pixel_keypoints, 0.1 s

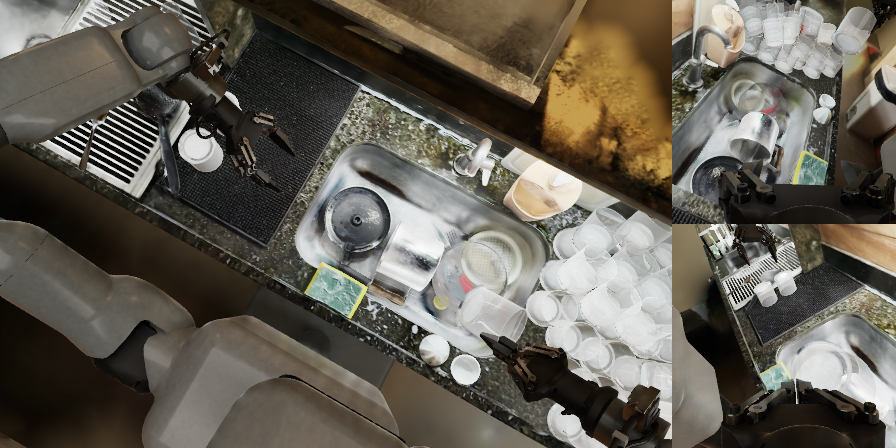R 241 182 749, -62 -37 69, 76 -52 40, 5. L -92 -95 836, 63 58 52, -25 78 -57, 88. Camera 1103, 0 -16 -99

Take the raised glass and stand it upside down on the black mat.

R709712480634647466641635465 L418362484458468457481402469
